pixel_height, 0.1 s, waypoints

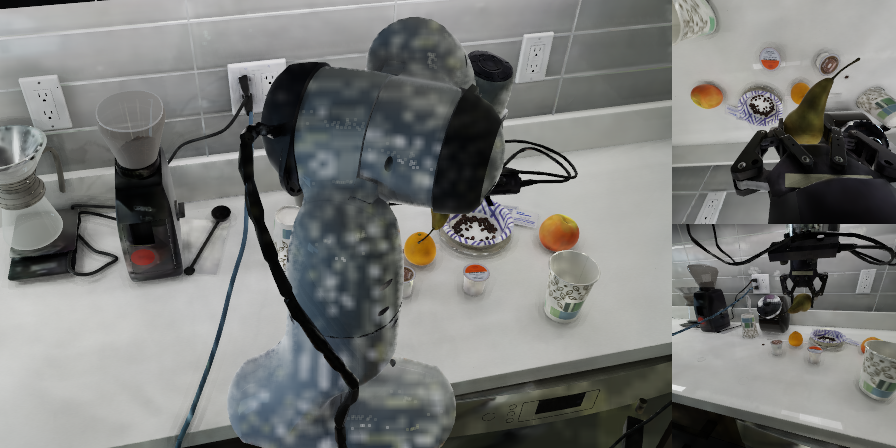R 196 784 988, -6 94 33, -99 -1 -14, 66. Camera 962, 0 65 76, 100 0 0

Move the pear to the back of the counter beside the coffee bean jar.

R446169166497501498475
